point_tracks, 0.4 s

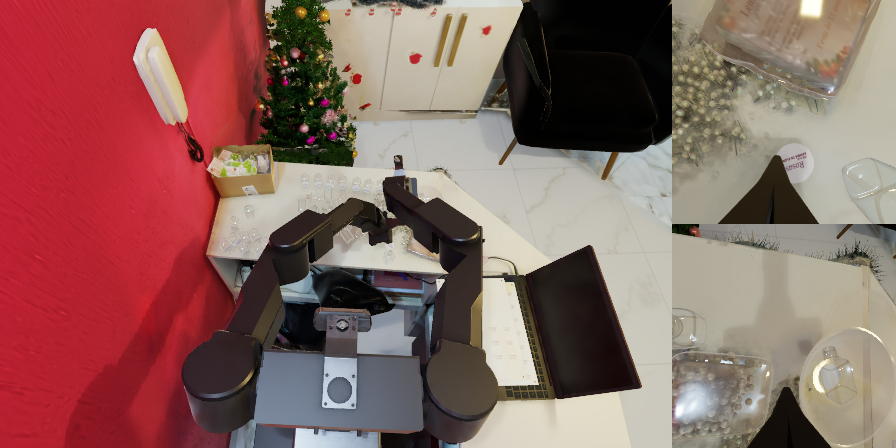R 224 -102 1358, 29 5 95, 95 -7 -29, 0. L 171 49 1335, 49 43 76, 1 87 -50, 0. Camera 1211, 1 -48 -88
0: (398.9, 188.3, 1.244)
1: (401.3, 193.2, 1.361)
2: (407.4, 192.7, 1.355)
10: (373.6, 223.2, 1.244)
11: (389.4, 242.0, 1.330)
12: (388.9, 236.5, 1.340)

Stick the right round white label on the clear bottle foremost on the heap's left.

0: (398.1, 188.4, 1.243)
1: (400.6, 193.3, 1.361)
2: (406.7, 192.7, 1.355)
10: (374.1, 226.0, 1.251)
11: (389.6, 244.8, 1.337)
12: (389.2, 239.4, 1.347)
